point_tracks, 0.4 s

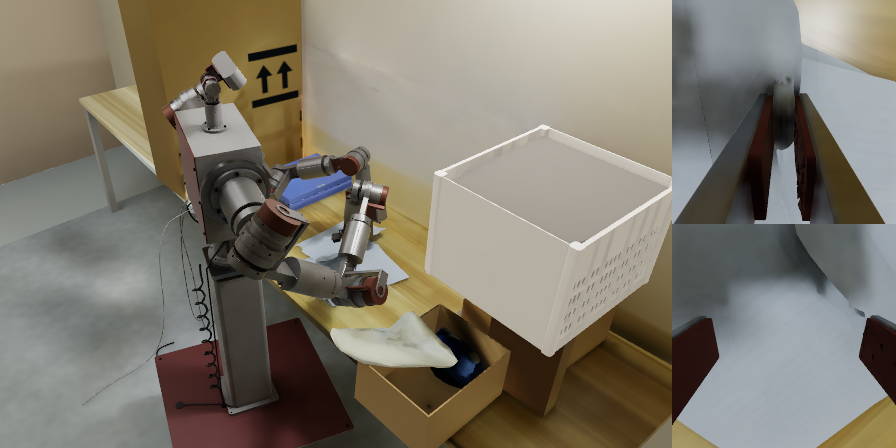R 35 99 2019, -8 67 74, 10 -73 68, 69. L 117 35 2154, 11 88 46, 68 27 -68, 8. Camera 1308, 0 -83 -56
0: (350.0, 229.8, 1.931)
1: (345.2, 264.2, 1.989)
2: (347.6, 243.6, 2.050)
10: (365.8, 203.5, 2.099)
11: (371.7, 234.9, 2.145)
12: (366.0, 232.6, 2.164)

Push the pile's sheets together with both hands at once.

0: (342.7, 237.5, 1.887)
1: (339.1, 274.4, 1.934)
2: (353.6, 257.4, 1.989)
10: (367.6, 216.4, 2.034)
11: (373.9, 249.4, 2.071)
12: (370.3, 247.9, 2.087)
